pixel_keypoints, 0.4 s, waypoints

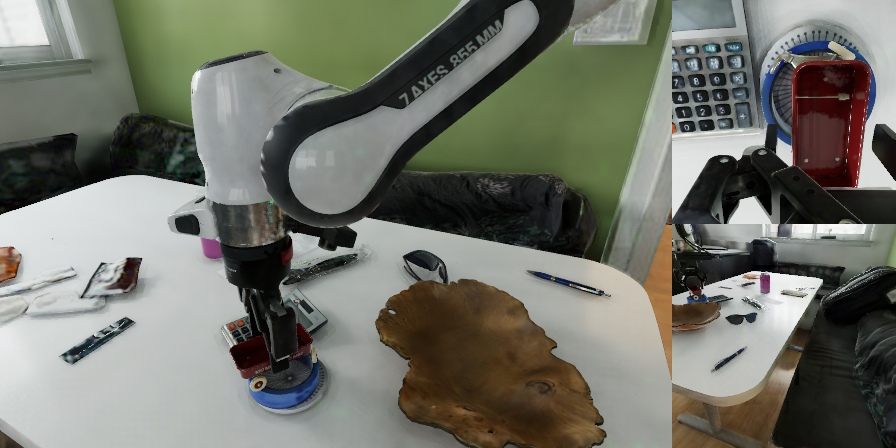R -85 159 514, 3 90 43, 49 36 -80, 72. Camera 433, -2 -90 -43

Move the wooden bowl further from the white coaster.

R430489450429599448451653451
